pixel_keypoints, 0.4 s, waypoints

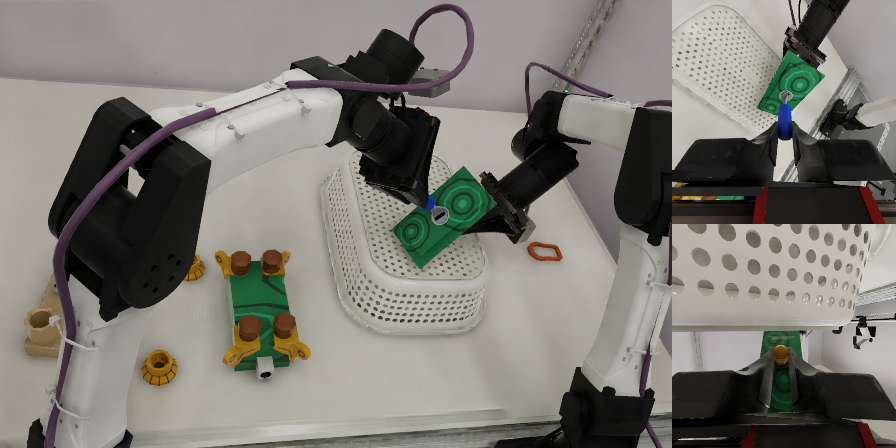R 175 2 893, -76 62 17, 45 70 -55, 22. L 106 -40 796, 56 26 79, 76 23 -61, 21. Camera 731, 19 -68 -71

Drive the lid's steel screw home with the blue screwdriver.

R683425500614494493621509507 L536417505589463512576459496
